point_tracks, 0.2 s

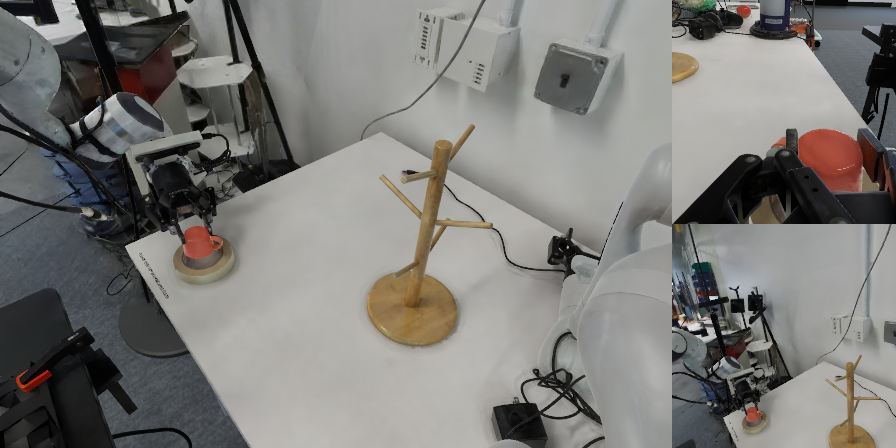R -270 18 801, 49 74 -45, -85 31 -42, 47. Camera 631, 0 -74 -67
0: (176.0, 189.2, 0.855)
1: (212.9, 227.6, 0.815)
2: (178.3, 238.8, 0.786)

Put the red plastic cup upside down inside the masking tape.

0: (177.7, 193.9, 0.862)
1: (205.1, 234.0, 0.812)
2: (191.6, 238.9, 0.801)
